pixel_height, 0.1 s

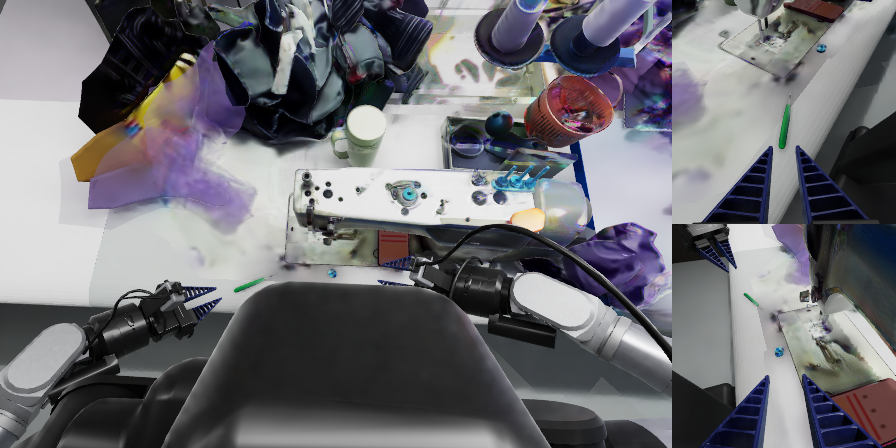R 101 733 125, -84 49 25, 29 0 96, 34. L -269 784 85, 68 59 44, 54 0 -84, 25. Camera 865, 0 95 30, 100 0 0

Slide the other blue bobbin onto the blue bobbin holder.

R371274107500499500501 L215295081500500500501
